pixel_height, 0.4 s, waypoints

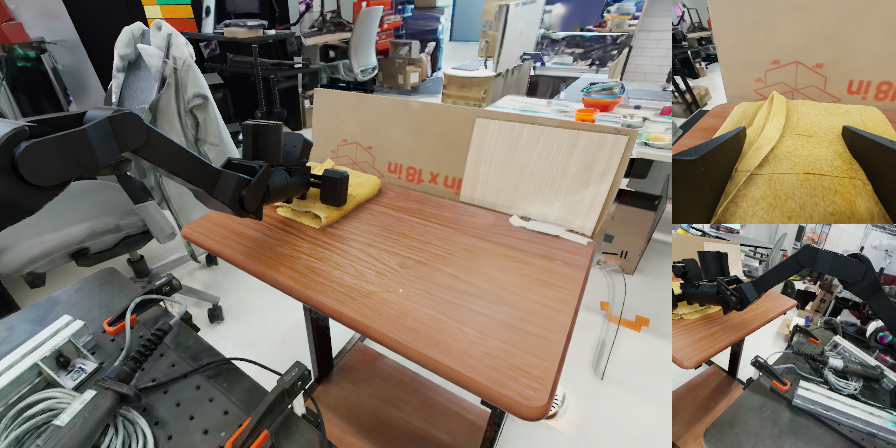R -48 309 666, 49 30 82, 86 0 -51, 86. Camera 341, -3 53 85, 100 6 0

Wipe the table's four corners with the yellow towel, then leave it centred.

R310176029499498501500
